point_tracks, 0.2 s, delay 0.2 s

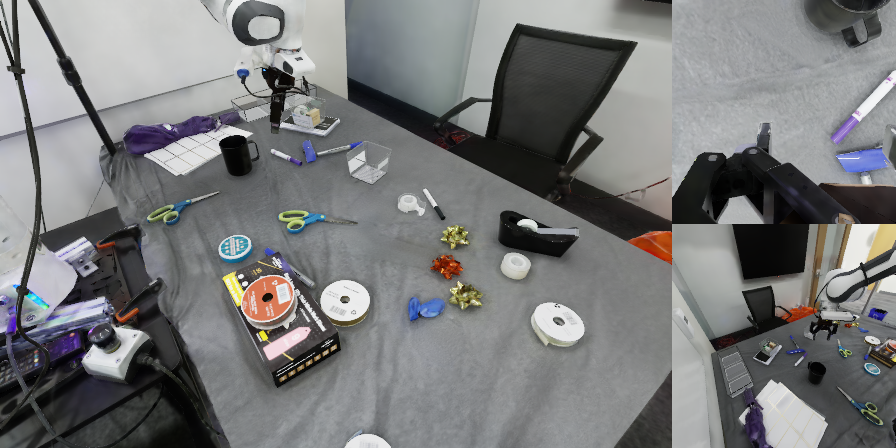R -164 -275 982, -18 68 71, -2 -72 69, 81. Camera 615, -5 -74 -67
0: (279.5, 81.9, 0.896)
1: (274.6, 134.0, 0.947)
2: (278.2, 114.5, 1.016)

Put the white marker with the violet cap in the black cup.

0: (291.7, 91.8, 0.950)
1: (279.2, 138.1, 1.006)
2: (291.1, 119.9, 1.073)
